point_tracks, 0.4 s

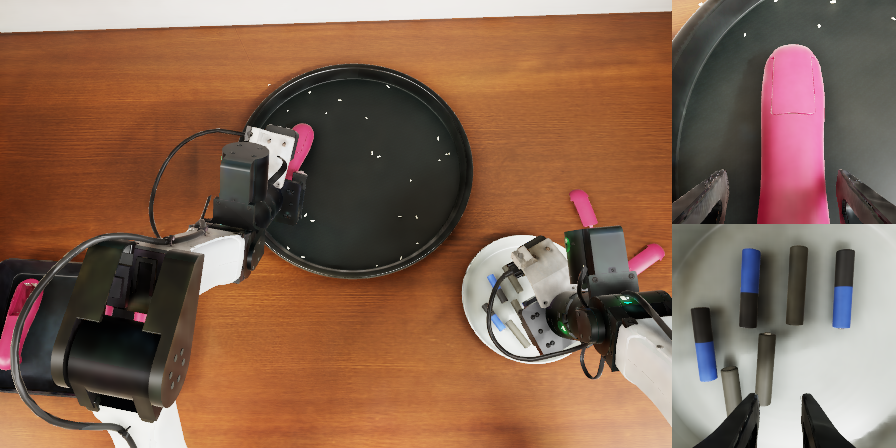R 272 118 889, -10 10 99, 87 -47 14, 22. L -81 -74 988, 21 -43 88, 97 23 -12, 54. Camera 925, -3 -37 -93
0: (580.7, 315.7, 0.770)
1: (525.9, 319.7, 0.886)
2: (551.7, 304.7, 0.892)
10: (255.7, 206.9, 0.883)
11: (305.3, 179.7, 0.984)
12: (257.8, 168.8, 0.993)

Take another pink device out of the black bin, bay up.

0: (580.5, 315.5, 0.771)
1: (525.5, 319.7, 0.886)
2: (552.0, 304.3, 0.892)
10: (202.3, 220.1, 0.806)
11: (262.8, 187.7, 0.906)
12: (211.5, 175.3, 0.915)
